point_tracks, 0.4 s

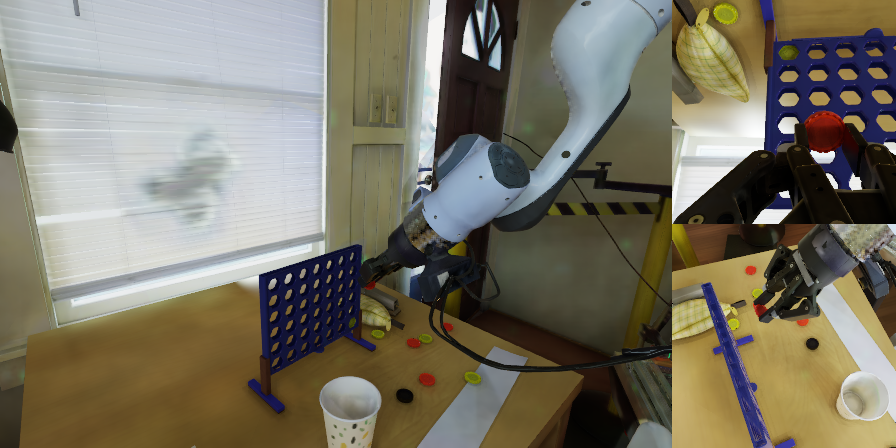R 67 108 688, -46 54 70, -76 17 -63, 31. Camera 479, 1 -97 -25
0: (406.3, 248.7, 0.604)
1: (378.5, 275.0, 0.704)
2: (360.7, 281.9, 0.672)

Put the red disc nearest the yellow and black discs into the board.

0: (407.7, 227.5, 0.596)
1: (363.2, 238.4, 0.692)
2: (356.3, 240.4, 0.678)
